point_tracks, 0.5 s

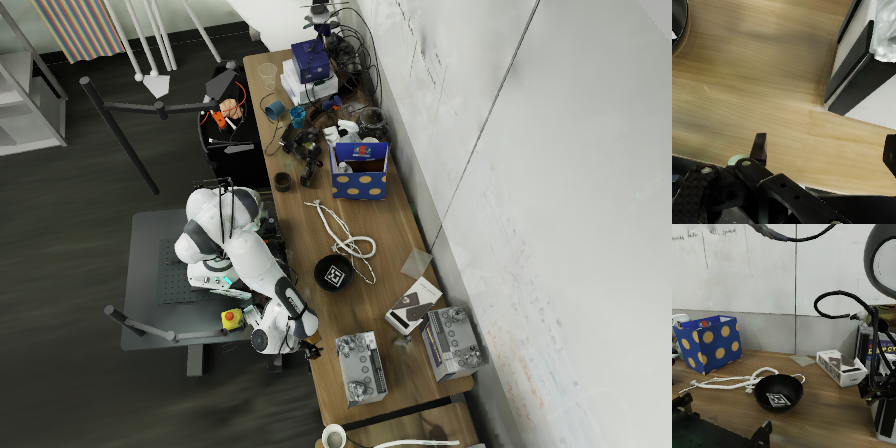R -72 425 1790, 47 19 86, 44 79 -42, 82. Camera 1980, 0 -46 -89
0: (298.9, 339.4, 1.687)
1: (310.7, 326.8, 1.812)
2: (322.3, 351.4, 1.769)

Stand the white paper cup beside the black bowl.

0: (291.6, 364.9, 1.676)
1: (310.8, 349.9, 1.790)
2: (318.1, 378.1, 1.744)
